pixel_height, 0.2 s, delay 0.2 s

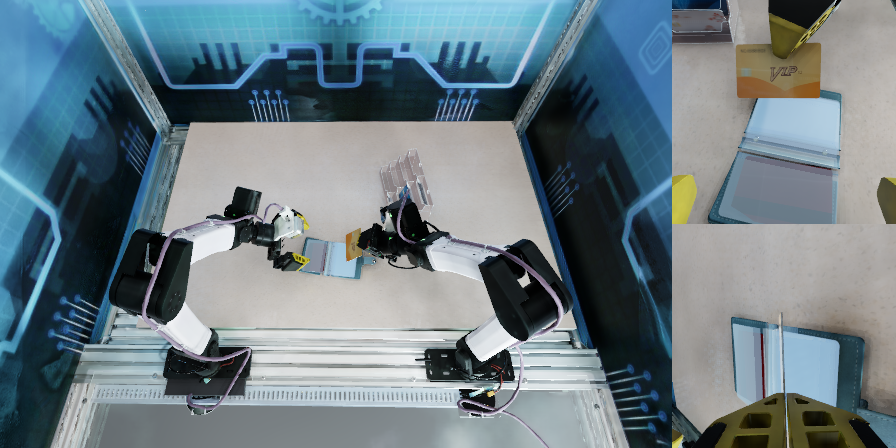R 55 886 447, -66 67 33, 70 71 -6, 0. L -87 864 439, 86 51 4, 6 -1 -100, 93. Camera 953, -1 87 50, 100 1 0

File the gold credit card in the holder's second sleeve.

R344242100509497542499 L305243090500500500501
